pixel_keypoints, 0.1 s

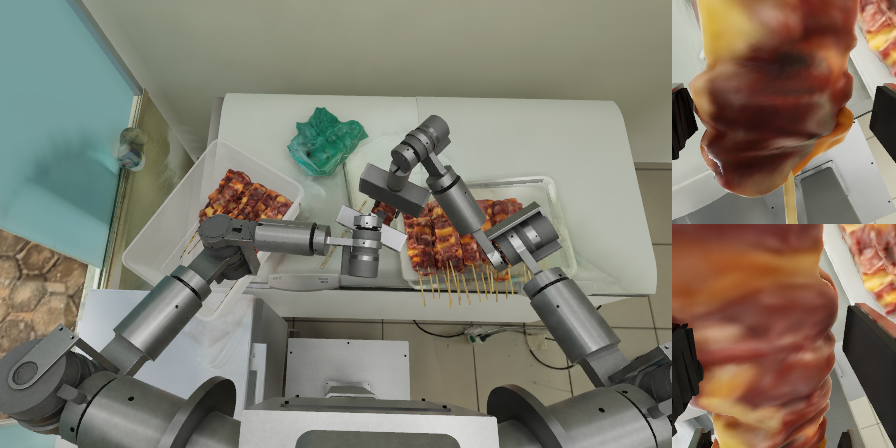R 139 -39 1151, 0 32 95, 89 44 -15, 50. L 102 25 1138, 13 10 99, 89 43 -16, 73. Camera 1310, 0 -32 -95

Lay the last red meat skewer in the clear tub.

R557453498541472498561487499 L536509501553524502523504501
